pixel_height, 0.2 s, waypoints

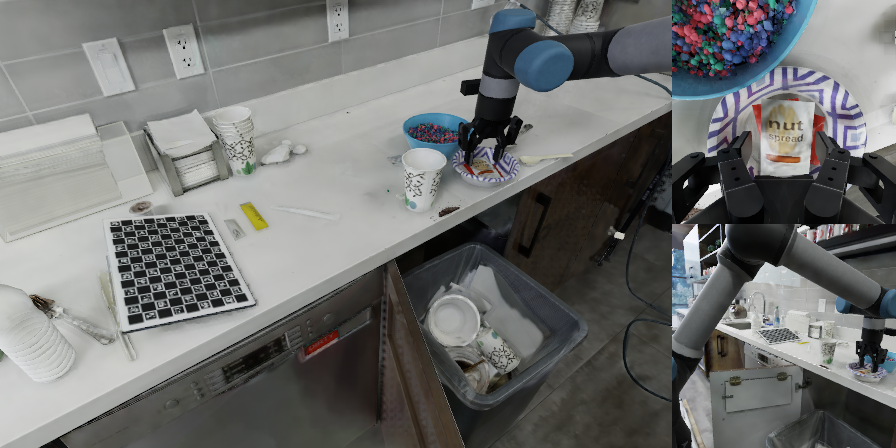R 319 477 791, 0 100 0, 99 0 16, 58. Camera 524, -3 64 77, 100 5 0

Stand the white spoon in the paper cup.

R485148071499499500501
